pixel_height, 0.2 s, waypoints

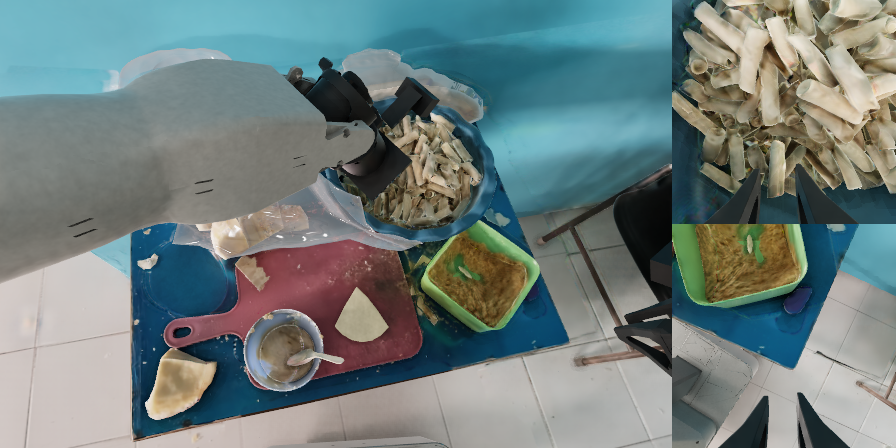R 335 438 73, -22 92 32, 81 0 58, 18. L 72 482 297, 33 90 29, 65 0 -76, 22. Camera 581, 3 91 40, 100 -3 0

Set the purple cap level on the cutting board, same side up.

R629327140502496501540 L377166109499500500501
